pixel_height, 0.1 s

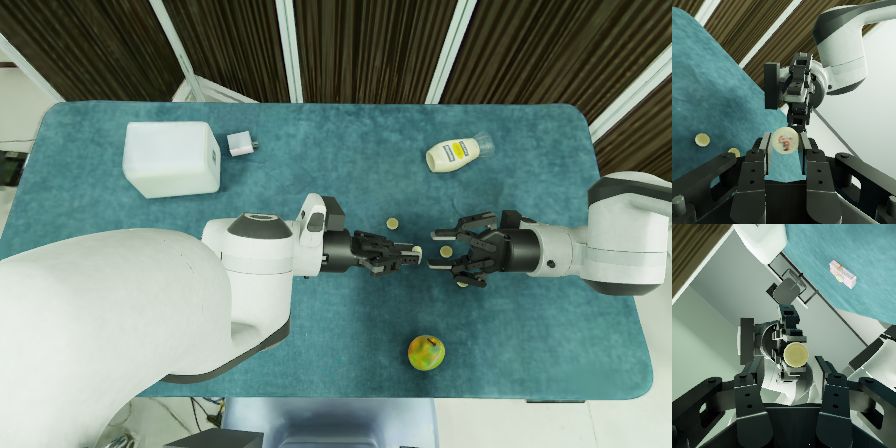R 184 648 214, -100 0 0, 0 71 -71, 44. L 127 652 209, 97 23 3, 19 -71 -68, 24. Camera 854, 1 93 37, 100 -1 0

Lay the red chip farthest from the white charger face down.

R435250207500500500501 L405250205502503481476
